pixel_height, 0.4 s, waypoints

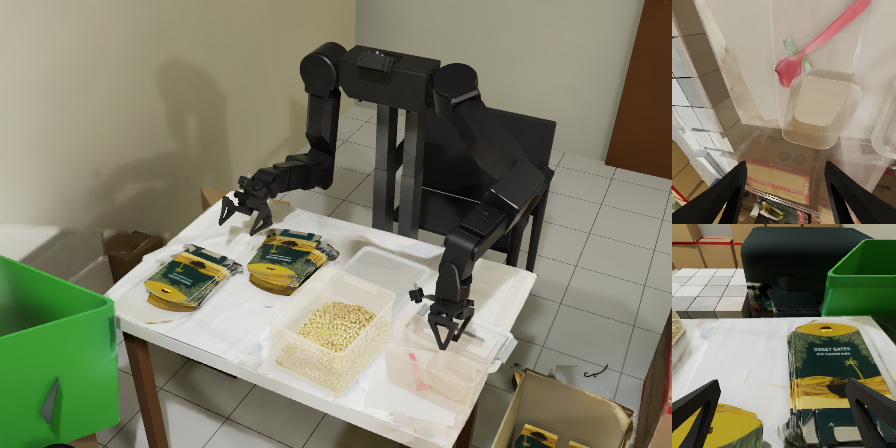R -270 1094 1587, -45 37 -81, -88 -1 48, 99. L 255 1119 1170, -5 93 -36, 56 32 76, 61. Camera 1263, 0 56 83, 100 0 0

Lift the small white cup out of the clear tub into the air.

R237227169 L448342148500499499502
